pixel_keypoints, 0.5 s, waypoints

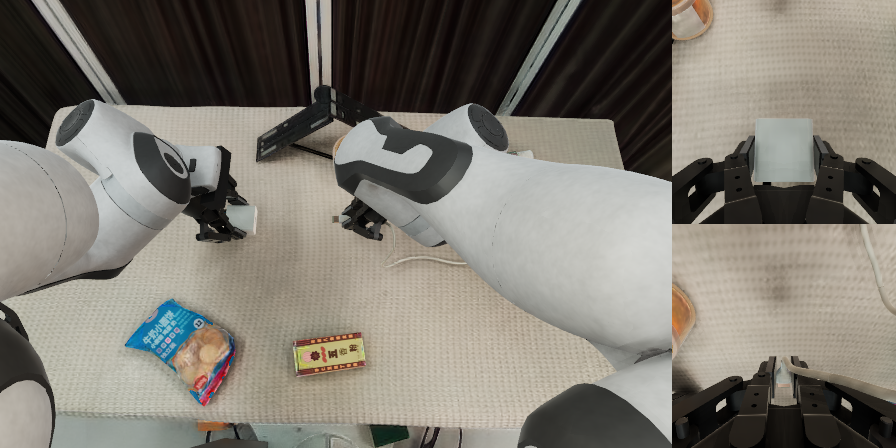R 27 -11 838, -48 32 82, 0 93 -37, 14. L -173 -10 844, 43 34 84, -2 93 -37, 47. Camera 869, 1 -36 -93

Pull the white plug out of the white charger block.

R549474576513499564513514571 L369473572409517573411497555
